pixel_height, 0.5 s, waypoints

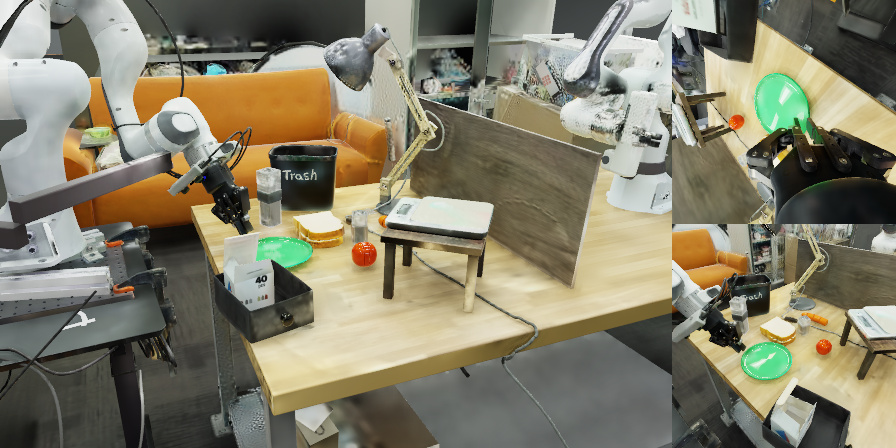R -222 524 1264, 48 81 -34, -65 59 49, 19. Camera 576, 0 38 93, 100 0 0

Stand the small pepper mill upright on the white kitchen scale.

R292195132538538511507
